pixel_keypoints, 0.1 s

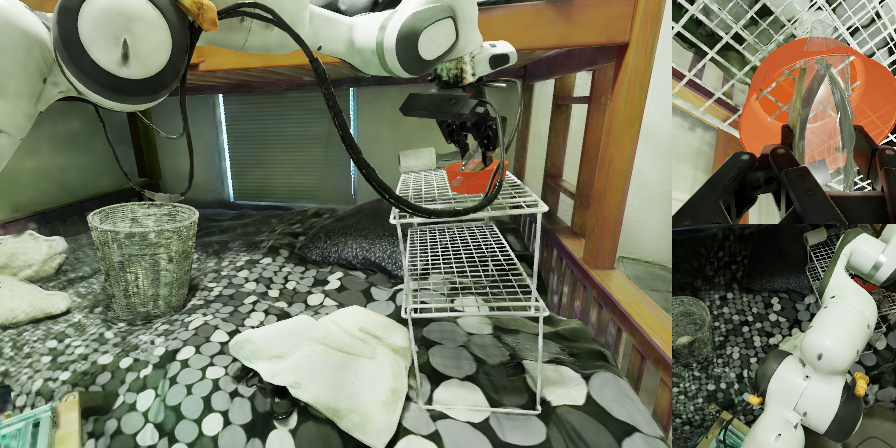R 278 -129 751, 38 74 56, -58 -29 76, 46. Camera 544, -4 -95 -30

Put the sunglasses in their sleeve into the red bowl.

R630321503647406521633401487
